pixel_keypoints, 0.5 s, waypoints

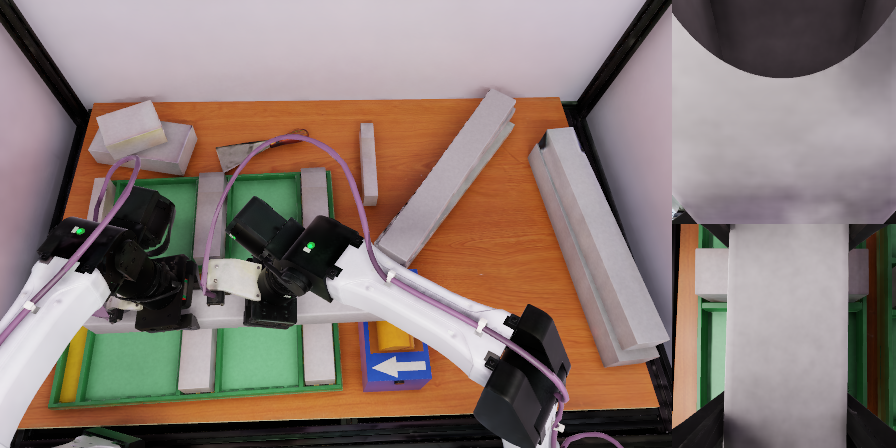R -125 124 733, -48 43 77, -5 -88 47, 48. L -219 130 736, 25 44 86, -5 -88 47, 46. Camera 870, 2 -47 -88

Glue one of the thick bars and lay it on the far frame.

R450580500419666493422580509 L312587499359600496356653503
